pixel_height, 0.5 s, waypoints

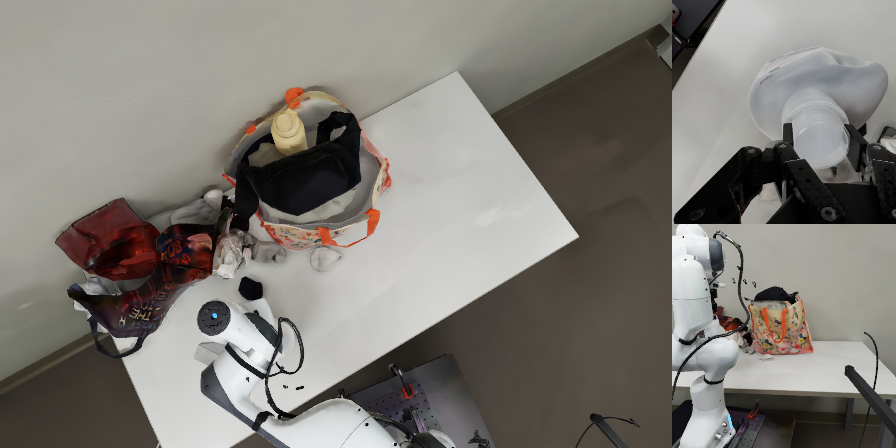R -217 1267 46, 4 100 -5, -92 6 39, 46. Camera 1599, 0 97 26, 100 0 0

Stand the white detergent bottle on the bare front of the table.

R271342294506522504460
